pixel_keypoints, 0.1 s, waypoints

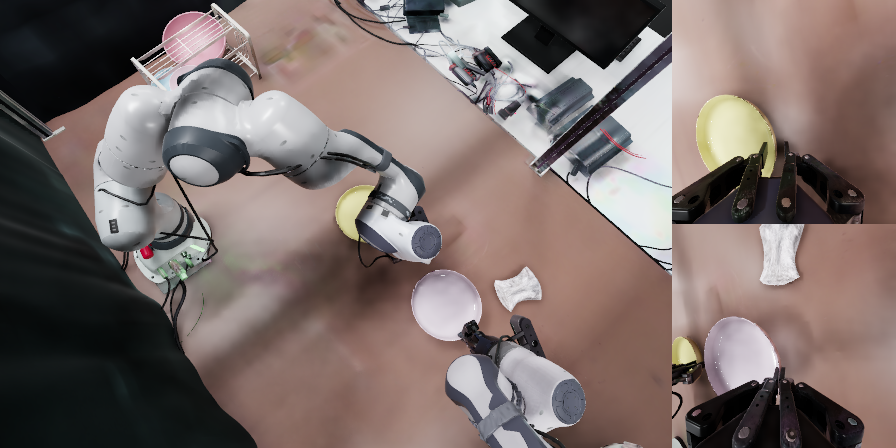R 327 287 934, -15 0 99, 40 92 6, 4. L 130 45 1072, -14 3 99, 40 91 3, 30. Camera 1053, 0 -32 -95

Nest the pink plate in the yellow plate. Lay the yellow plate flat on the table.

R654692498626664499628673498 L556524499546532499541513499
